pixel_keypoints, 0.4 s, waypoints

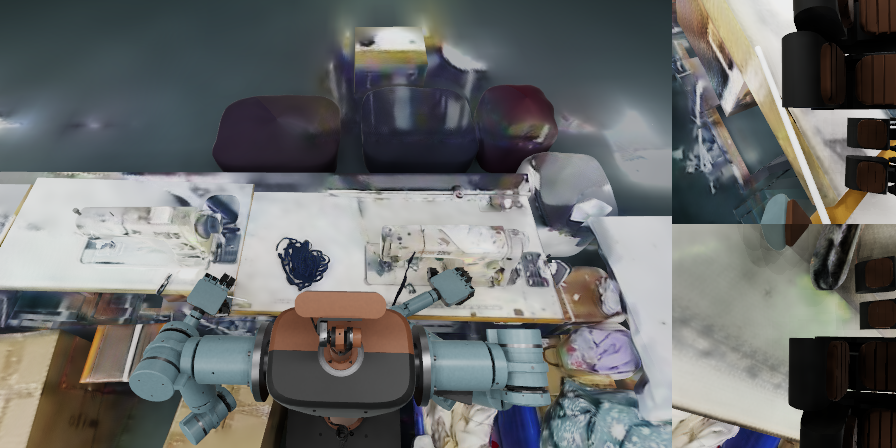R 414 223 1330, 7 47 88, -100 8 3, 51, tips -74 -70 111, -83 -129 117, -62 -146 116, -14 -82 62, 5 -92 53. L -410 257 1341, -20 35 92, 7 -93 37, 39, tips -74 77 106, -76 125 112, -54 138 111, -12 82 61, 8 92 53. Camera 1276, -2 -53 -85

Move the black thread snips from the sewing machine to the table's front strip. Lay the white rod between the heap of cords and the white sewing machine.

R623577505623591506607591507t500497497i504508498m505511498r500500500 L388594507392588508389617505t500499501m500500500r500500500l500500500
